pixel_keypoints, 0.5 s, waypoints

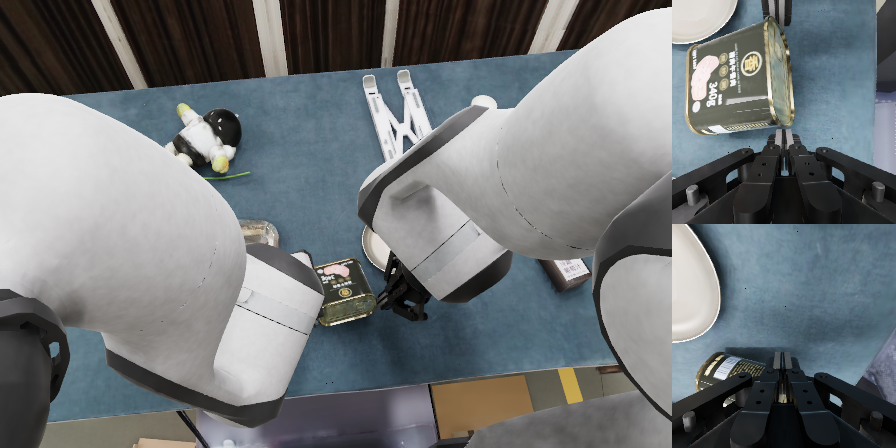R 83 125 809, -41 51 76, 20 86 -47, 1. L -46 155 794, 37 35 86, 21 87 -45, 1. Camera 824, -1 -49 -87

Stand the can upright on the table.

R592562476550607475552621477 L433609476474641478472627476
